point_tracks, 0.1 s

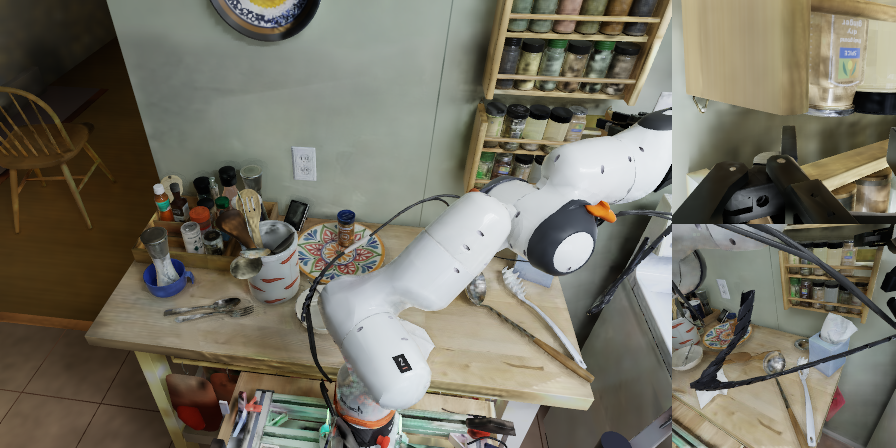R 625 -238 1110, -53 -42 74, -84 35 -40, 54. Camera 979, 0 -77 -64
0: (662.4, 134.5, 1.021)
1: (618.4, 115.7, 1.125)
2: (598.5, 124.3, 1.095)

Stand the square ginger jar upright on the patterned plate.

0: (660.6, 135.5, 1.027)
1: (616.5, 117.3, 1.131)
2: (596.9, 125.7, 1.100)
